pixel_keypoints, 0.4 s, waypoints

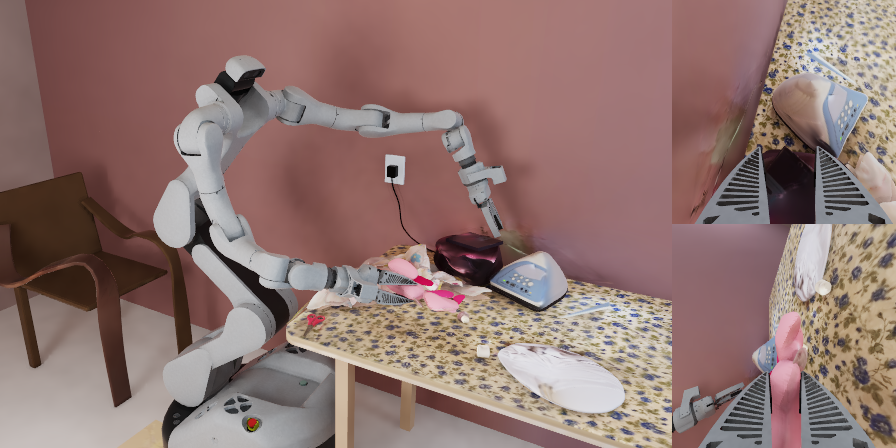R 207 188 1691, 91 18 39, -23 97 10, 39. L 545 18 2037, 43 89 14, -36 31 -88, 69. Base. Camera 887, 0 -94 -34

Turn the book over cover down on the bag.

R533607503574610498566630507 L647459500660514497663501502 B500500500
